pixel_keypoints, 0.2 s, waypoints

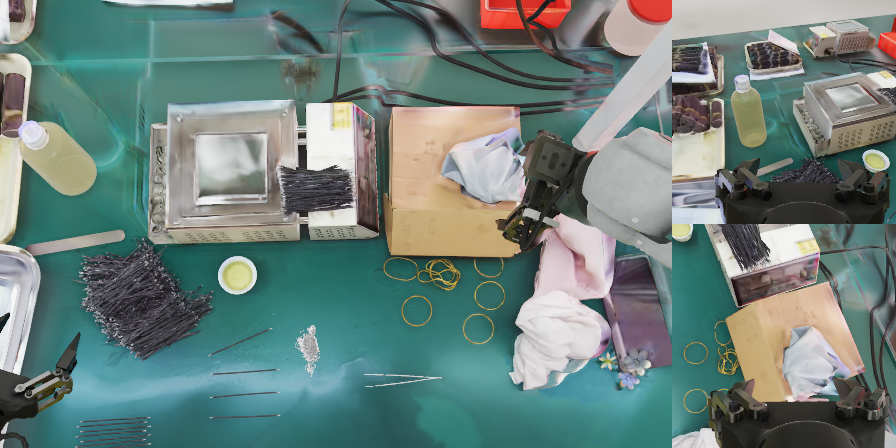R 218 -45 1045, -18 -2 98, 33 -94 4, 89. L -350 123 996, 22 -63 75, 96 26 -6, 89. Camera 1212, 0 -24 -97

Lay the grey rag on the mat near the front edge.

R691431508648500509669376507
